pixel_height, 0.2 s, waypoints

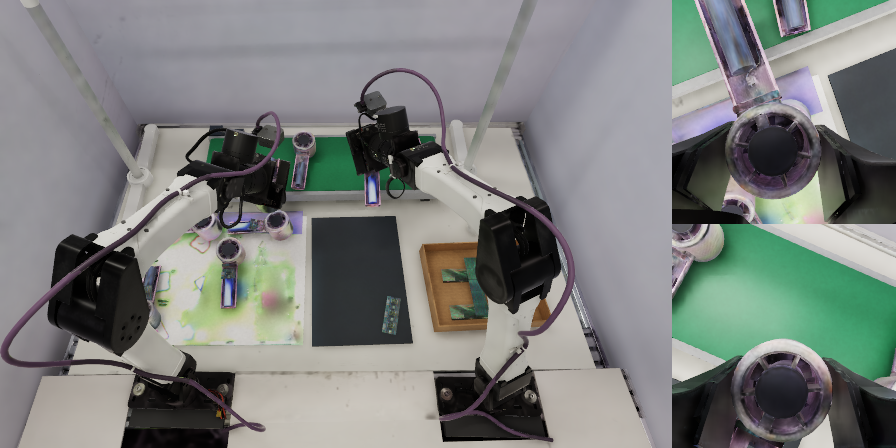R 90 701 618, -29 58 76, 91 -7 40, 59. L -139 713 511, 28 74 61, 93 -7 -35, 59. Camera 851, 1 86 52, 100 -2 0

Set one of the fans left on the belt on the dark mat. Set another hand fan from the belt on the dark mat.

R371163148505497503459 L277201146503499499460
